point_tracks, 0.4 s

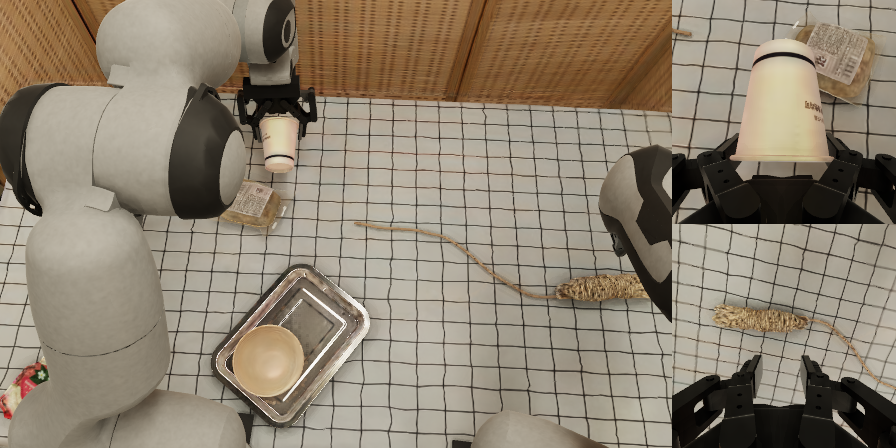R 440 30 859, 0 38 92, -99 13 -5, 35. L -104 -166 1094, 1 70 71, -100 4 -2, 68. Camera 1025, 0 -38 -92
0: (681.2, 211.7, 0.748)
1: (654.6, 242.2, 0.861)
2: (618.6, 247.1, 0.858)
10: (274.4, 78.2, 1.009)
11: (256.5, 135.7, 1.093)
12: (303.5, 134.0, 1.095)

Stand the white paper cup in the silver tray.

0: (681.4, 211.7, 0.748)
1: (654.6, 242.4, 0.861)
2: (618.8, 247.3, 0.858)
10: (269.5, 74.7, 0.932)
11: (253.7, 132.3, 1.027)
12: (303.0, 124.1, 1.034)
